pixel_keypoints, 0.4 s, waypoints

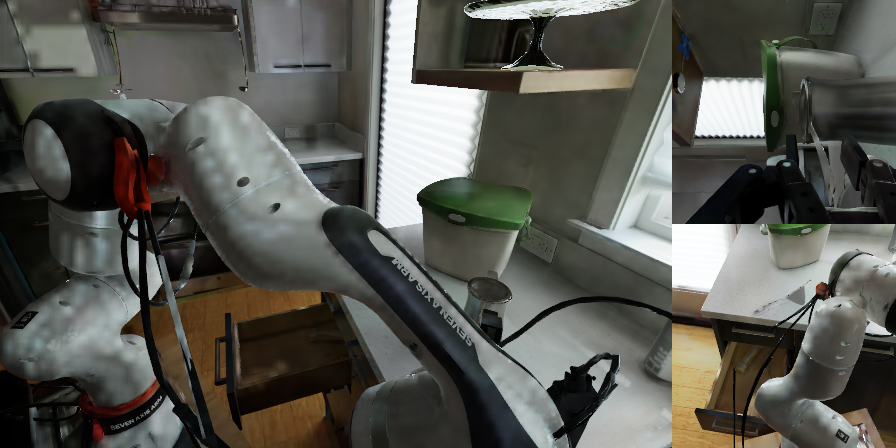R 244 164 529, 46 -38 80, 1 90 43, 38. Camera 546, -1 -90 -44

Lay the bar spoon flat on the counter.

R631809353642680393638722386
